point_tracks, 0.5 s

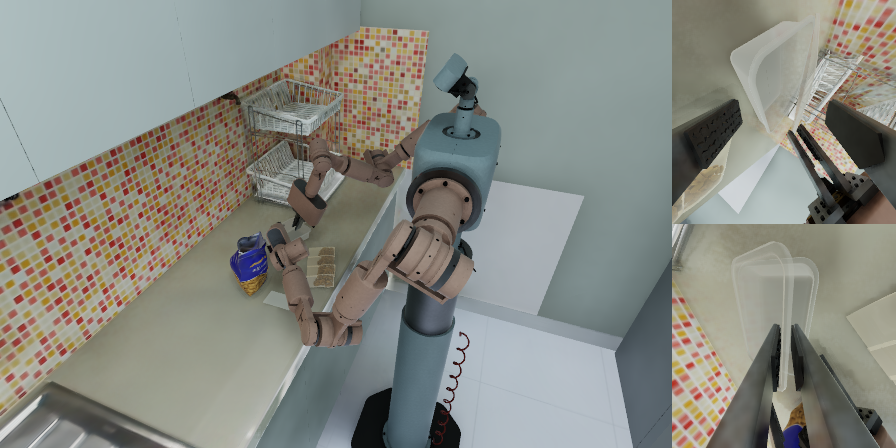R -147 5 1517, -32 59 74, 67 70 -27, 9. L -182 50 1488, -3 -17 98, -41 -90 -17, 81. Camera 951, 0 -83 -56
0: (305.3, 205.3, 1.428)
1: (294.3, 222.6, 1.521)
2: (299.3, 228.0, 1.513)
10: (283.3, 245.1, 1.370)
11: (280.4, 225.4, 1.479)
12: (292.2, 250.0, 1.496)

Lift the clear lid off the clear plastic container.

0: (304.7, 204.4, 1.429)
1: (294.7, 222.7, 1.521)
2: (298.1, 226.4, 1.515)
10: (283.6, 245.8, 1.364)
11: (280.6, 226.0, 1.473)
12: (292.5, 250.7, 1.491)
